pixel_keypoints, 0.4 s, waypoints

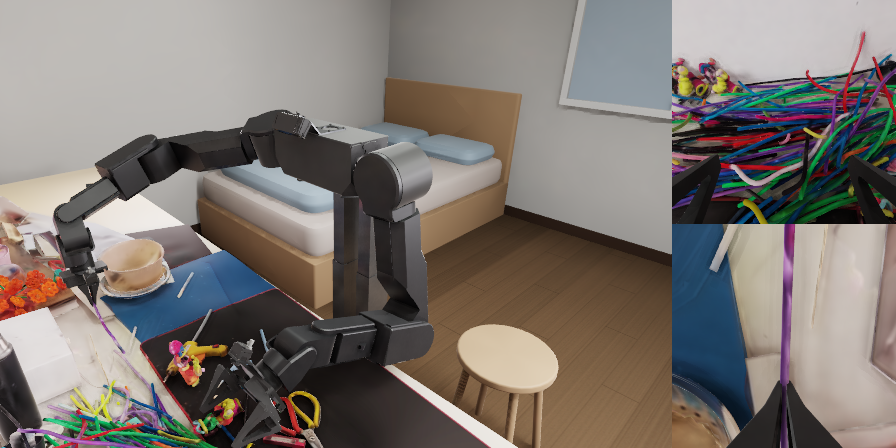R -622 198 1200, 13 95 28, -78 27 -57, 3. L -187 327 770, -67 61 -42, -68 -29 67, 99. Camera 730, 0 -91 -41

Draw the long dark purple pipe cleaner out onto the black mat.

R291527518305591514299594517 L439715500
